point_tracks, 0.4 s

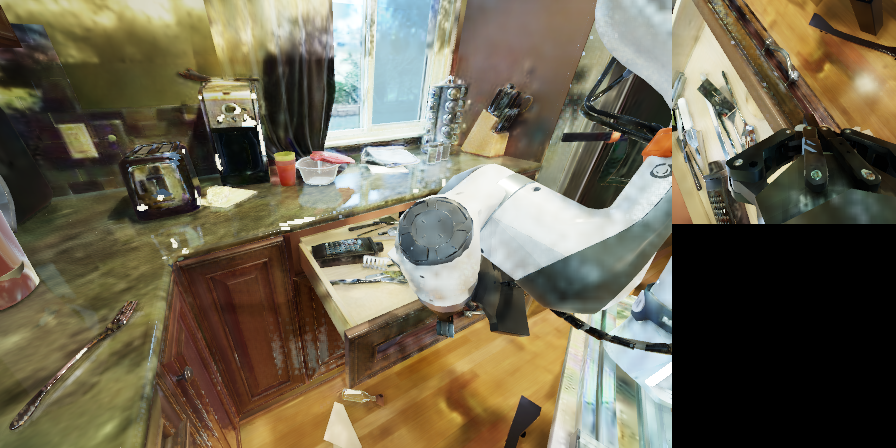R 224 172 510, 39 49 78, -19 87 -45, 0. Camera 336, -3 -88 -48
0: (443.1, 292.3, 0.416)
1: (446.3, 303.4, 0.514)
2: (446.4, 313.7, 0.505)

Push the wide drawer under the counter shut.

0: (415.7, 276.9, 0.470)
1: (418.6, 284.3, 0.576)
2: (417.5, 293.0, 0.570)
